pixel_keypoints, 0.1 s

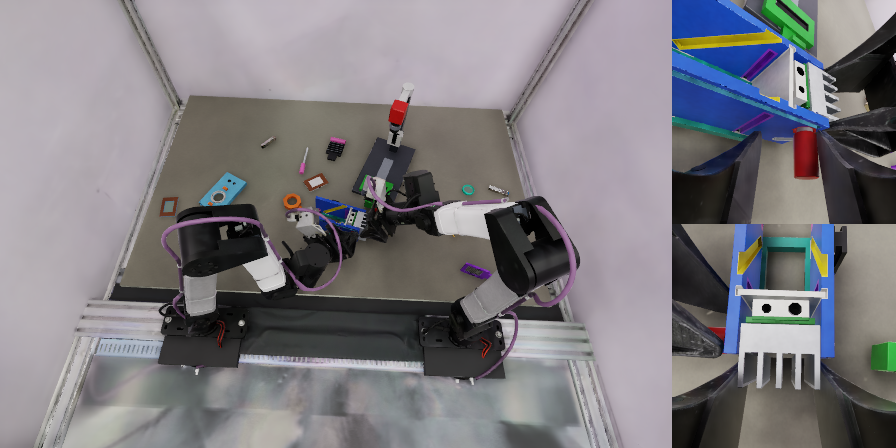R 79 4 938, -83 7 56, 28 -80 52, 50. L 27 30 914, 44 -65 62, 74 -14 -66, 46. Camera 869, 2 -49 -87

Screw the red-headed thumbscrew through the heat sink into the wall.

R571496500527513504531489495 L491568496525514483506521497
